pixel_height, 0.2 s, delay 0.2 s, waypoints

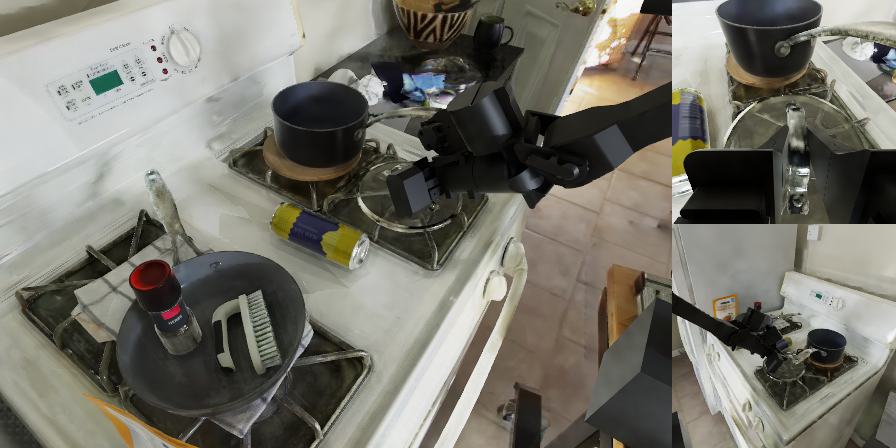R 125 411 514, -48 58 66, 81 -1 59, 12. Camera 508, 1 71 70, 100 -2 0

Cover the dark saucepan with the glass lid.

R396123204501479502488
